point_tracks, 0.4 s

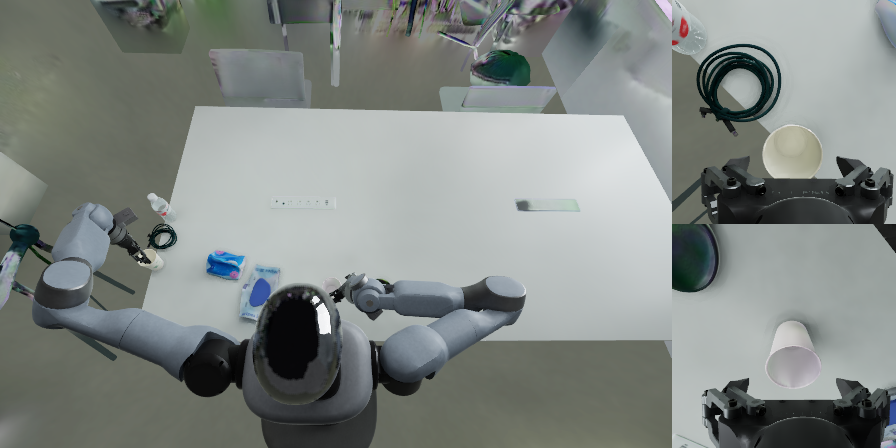R 0 228 1168, -32 9 94, -74 60 -31, 94. L -737 118 1225, -2 45 89, 70 64 -31, 94. Camera 1274, 2 -44 -90
0: (347.5, 289.7, 1.055)
1: (347.2, 276.3, 1.185)
2: (324.2, 296.8, 1.150)
10: (126.4, 242.2, 1.118)
11: (151.8, 264.8, 1.208)
12: (136.5, 244.8, 1.243)

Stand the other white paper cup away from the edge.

0: (347.6, 289.6, 1.055)
1: (347.3, 276.2, 1.185)
2: (324.2, 296.8, 1.150)
10: (130.0, 245.5, 1.141)
11: (154.9, 267.5, 1.231)
12: (139.6, 247.6, 1.266)
